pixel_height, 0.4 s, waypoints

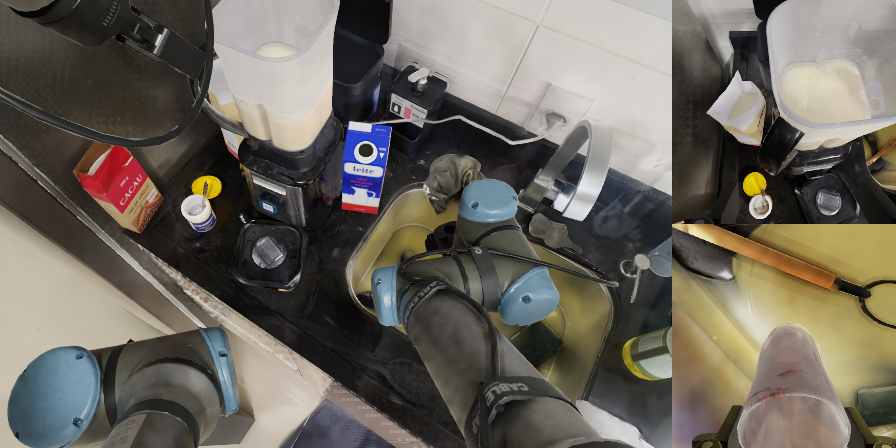R 239 809 209, 10 96 -26, 93 0 36, 72. L -183 358 393, 27 88 40, 83 0 -55, 88. Camera 939, 0 89 45, 100 0 0

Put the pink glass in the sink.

R461317125500500500460
